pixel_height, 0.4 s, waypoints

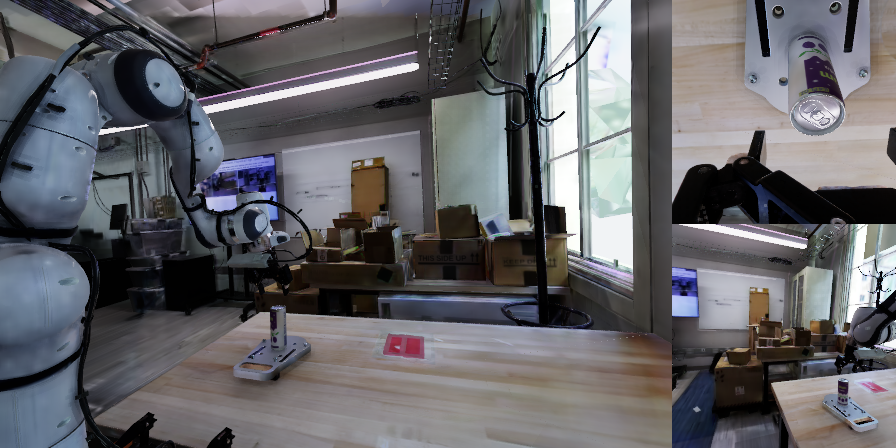R -220 261 920, 11 97 23, -94 2 34, 87. Camera 470, 0 4 100, 100 6 0

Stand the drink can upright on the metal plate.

R272294213499497502500
